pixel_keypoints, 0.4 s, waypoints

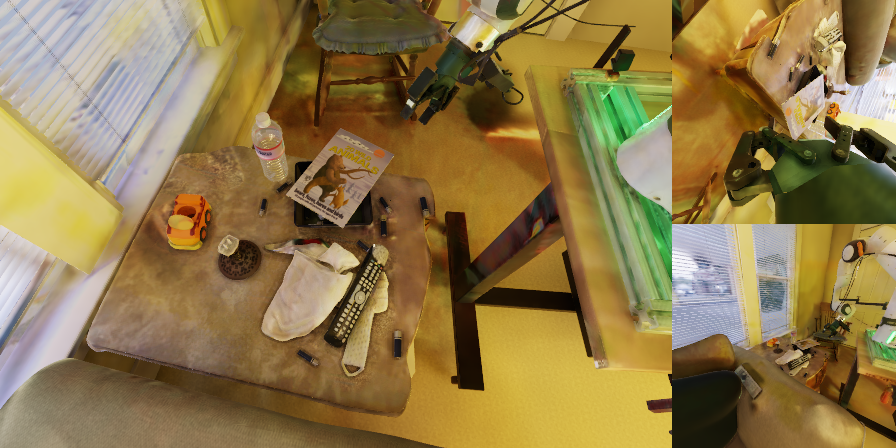R 169 -227 767, -52 69 50, -61 11 -78, 88. Camera 721, 0 -45 -89

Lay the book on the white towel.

R594341613563403569552395611
